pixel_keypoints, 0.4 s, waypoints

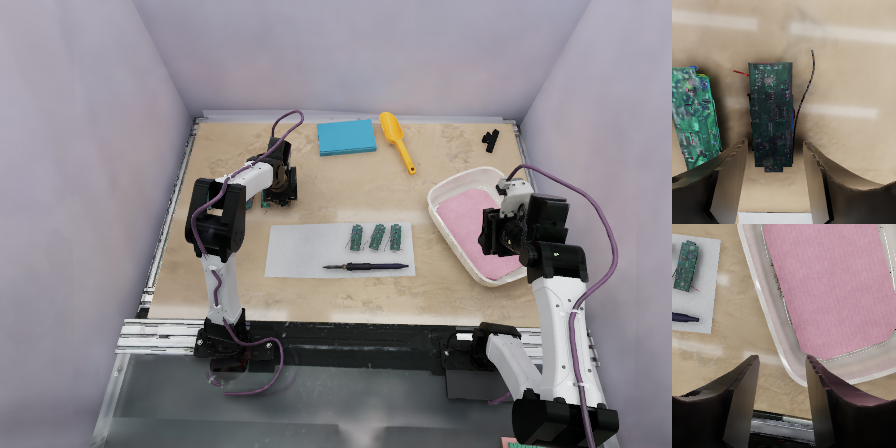R 354 30 846, -8 -26 96, 99 -13 5, 39. L -162 -76 1136, 0 8 100, 100 -5 1, 46. Camera 977, -2 -48 -88

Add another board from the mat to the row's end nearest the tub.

R683546500640522500667517500 L449446435467453442442455443
